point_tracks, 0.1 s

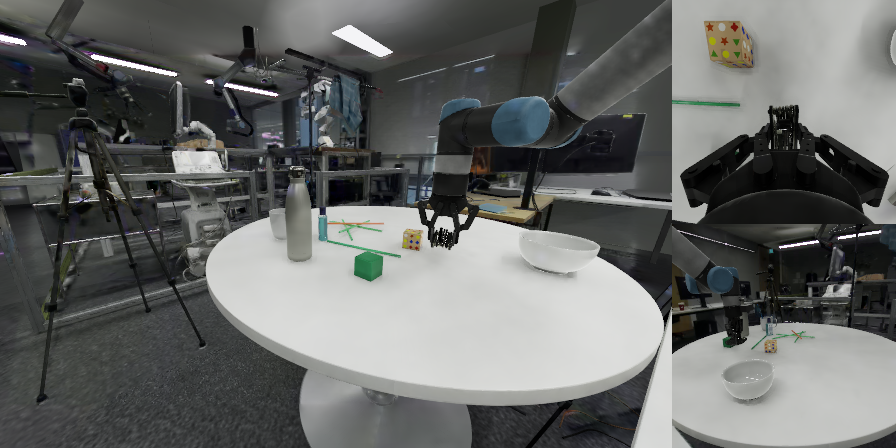R 264 32 588, -1 97 26, 88 13 -45, 40. Camera 270, 1 -97 -26
0: (449.4, 188.2, 0.557)
1: (430.1, 235.1, 0.601)
2: (456.3, 238.9, 0.575)

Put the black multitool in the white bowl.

0: (454.3, 182.5, 0.553)
1: (442.9, 231.2, 0.589)
2: (452.0, 232.4, 0.580)
